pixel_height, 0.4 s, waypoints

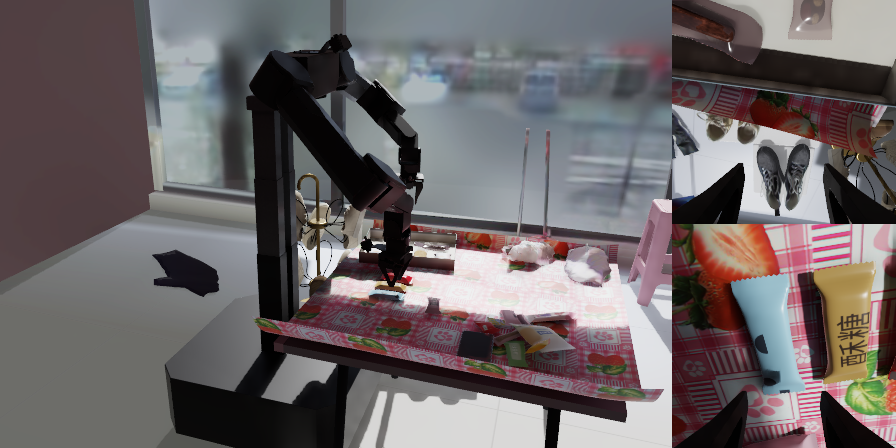R 166 721 1519, 0 100 0, 48 0 88, 47. L 251 634 1976, 0 100 0, -100 0 8, 52. Base. Camera 778, 0 34 94, 100 0 0

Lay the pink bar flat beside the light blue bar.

R403280062501531500508 L408201144500500500501
